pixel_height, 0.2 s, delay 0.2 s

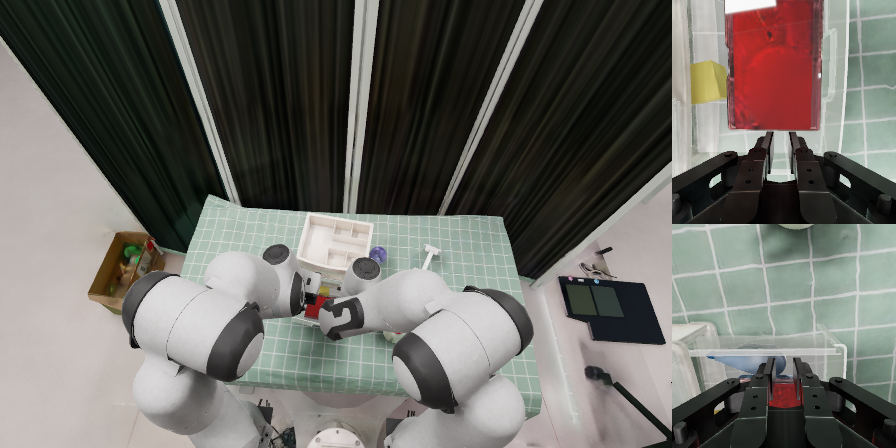R 58 1150 430, -10 100 2, -19 0 -98, 18. L -87 1149 457, 14 99 -1, -19 2 -98, 15. Camera 1210, 2 83 56, 100 -2 0

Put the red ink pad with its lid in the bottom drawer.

R348313057501500501501 L302304058500500499499
